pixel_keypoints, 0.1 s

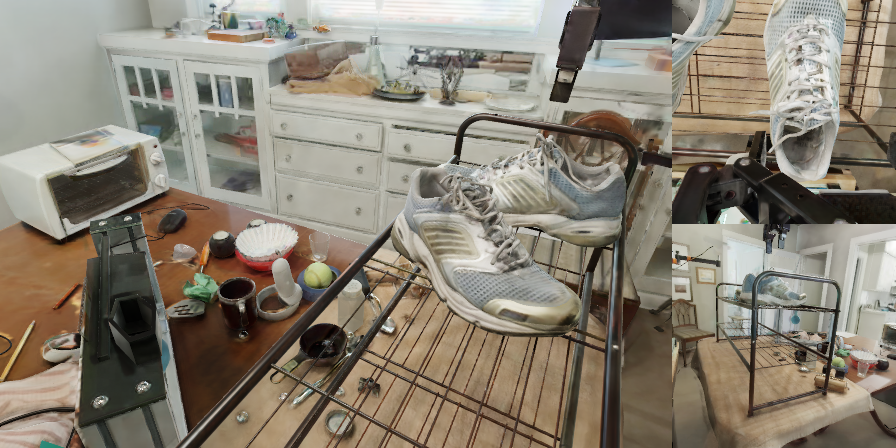R 291 -169 540, -1 85 53, 47 -46 75, 89. Camera 637, 1 -86 -52

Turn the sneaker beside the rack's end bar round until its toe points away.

R755151500722323496728295497
